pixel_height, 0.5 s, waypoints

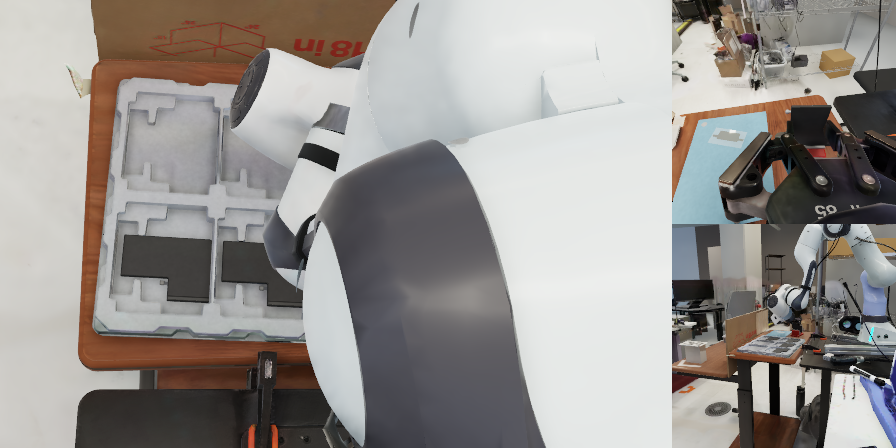R 326 762 336, 87 48 -11, -13 1 -99, 43. Camera 851, 15 91 40, 99 -16 0

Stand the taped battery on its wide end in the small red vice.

R531234082501500502460
